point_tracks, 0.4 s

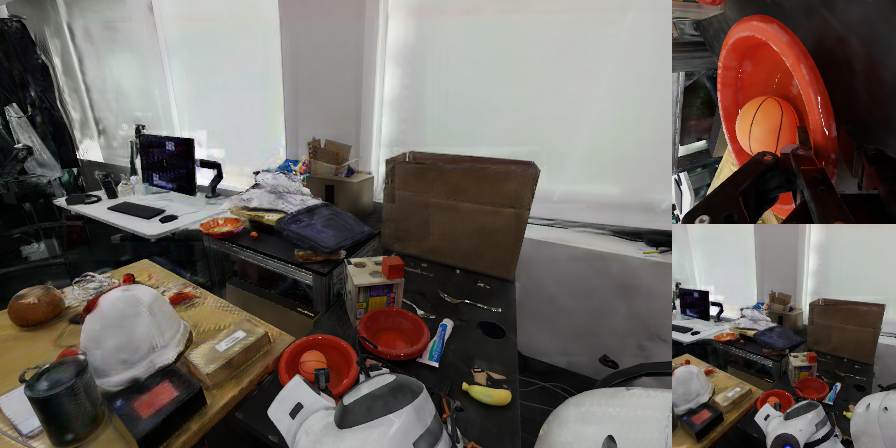R -28 343 581, -8 26 96, 5 97 -26, 28. Camera 564, 1 -93 -36
0: (323.8, 419.3, 0.465)
1: (321.4, 382.8, 0.587)
2: (322.1, 409.7, 0.575)

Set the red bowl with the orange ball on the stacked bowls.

0: (324.6, 416.3, 0.473)
1: (321.7, 383.9, 0.593)
2: (322.4, 403.9, 0.584)
